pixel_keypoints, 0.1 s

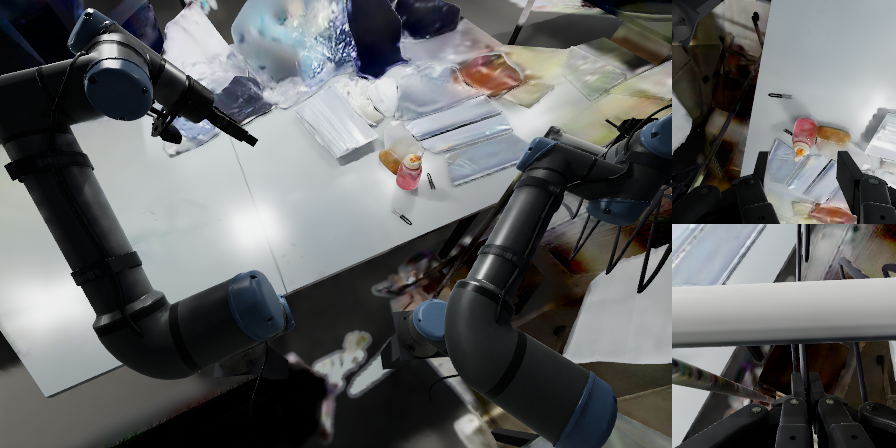R 672 -121 774, 35 8 93, 78 53 -34, 5. L -208 -205 687, 55 28 79, -60 -53 60, 48. Camera 1086, -1 -52 -85

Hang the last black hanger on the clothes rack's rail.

R776416480750429480757434483 L366326500406363503420379497
